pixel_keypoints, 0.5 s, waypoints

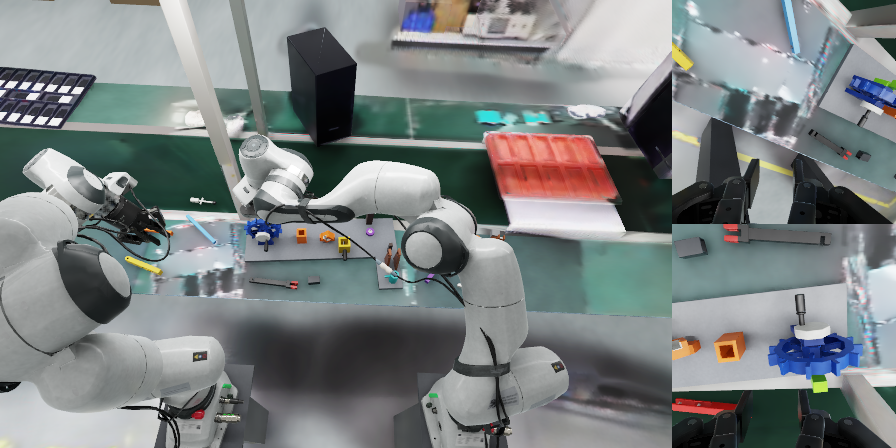R -199 -42 1177, -3 40 92, -100 -7 0, 42. L -497 40 1048, 39 49 77, 81 -58 -4, 32. Camera 1185, 2 -53 -85

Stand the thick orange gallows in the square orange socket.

R498457474503499462487489469 L292489500335512500319530500
